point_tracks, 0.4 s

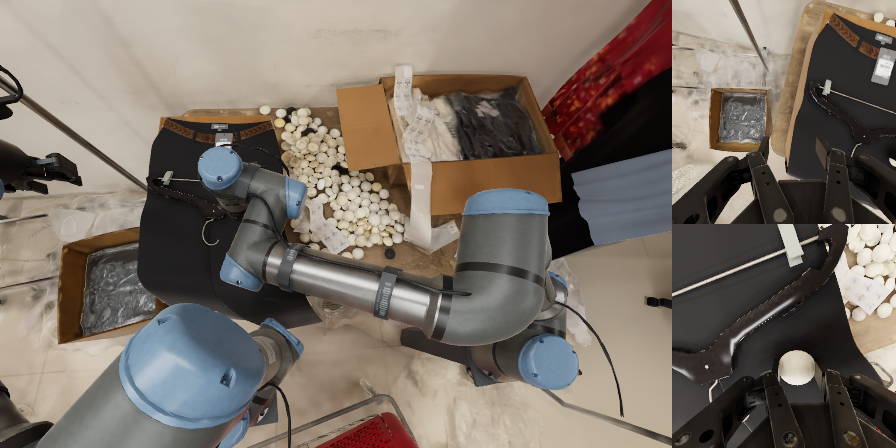R -236 -4 793, -10 31 94, 94 34 -2, 43. L -571 -82 589, -11 16 98, 95 -28 15, 60. Camera 1032, 6 -32 -95
0: (242.3, 206.5, 0.680)
1: (241.1, 218.7, 0.793)
2: (262.1, 226.3, 0.792)
10: (-0.5, 163.4, 0.471)
11: (81.4, 179.7, 0.595)
12: (39.4, 189.8, 0.583)

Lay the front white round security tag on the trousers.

0: (241.5, 207.7, 0.687)
1: (242.9, 220.5, 0.801)
2: (258.8, 226.2, 0.800)
10: (-0.5, 163.4, 0.471)
11: (81.4, 179.7, 0.595)
12: (39.5, 189.8, 0.583)
